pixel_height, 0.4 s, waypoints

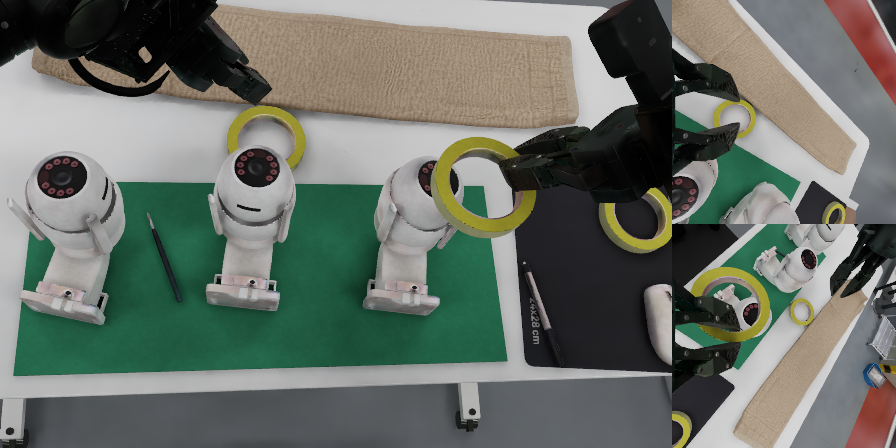R 275 607 312, -34 87 34, 75 4 66, 16. L -4 672 436, 41 85 33, 63 0 -77, 33. Camera 851, 13 93 35, 99 -14 0

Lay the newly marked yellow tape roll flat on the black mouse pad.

R563182245501501500484 L248081152501497498501
